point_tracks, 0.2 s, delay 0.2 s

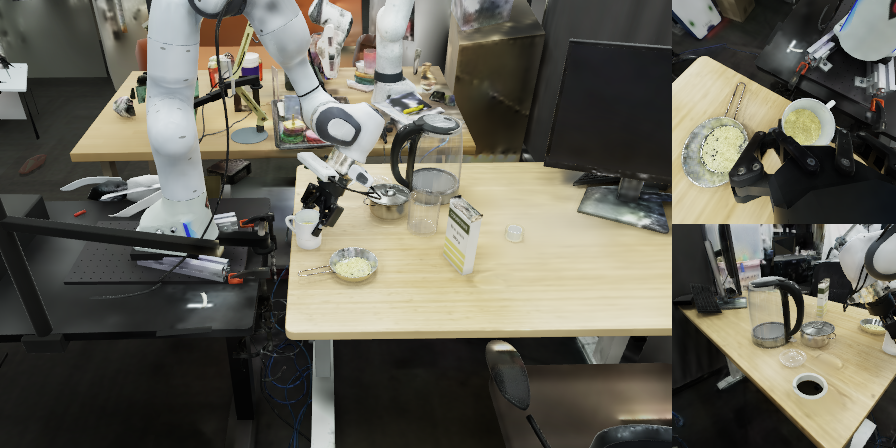R -72 9 1473, -49 84 22, -52 -49 70, 72. Camera 899, 0 -82 -57
0: (330.7, 187.9, 1.446)
1: (316.9, 236.3, 1.440)
2: (299.8, 218.9, 1.505)

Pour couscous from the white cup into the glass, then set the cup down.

0: (333.9, 161.9, 1.405)
1: (316.2, 207.9, 1.416)
2: (306.4, 198.3, 1.453)
